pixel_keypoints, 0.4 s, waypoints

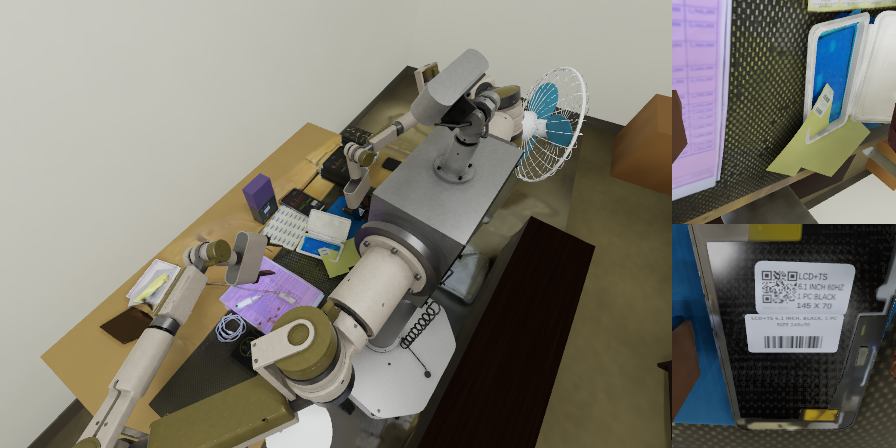R 108 -57 1186, 19 65 73, 46 -72 52, 79. L -203 114 930, 42 12 90, 27 -96 0, 84. Camera 951, 0 -59 -81

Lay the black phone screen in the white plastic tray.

R522448501522491504530470498 L413552500443530500434575499
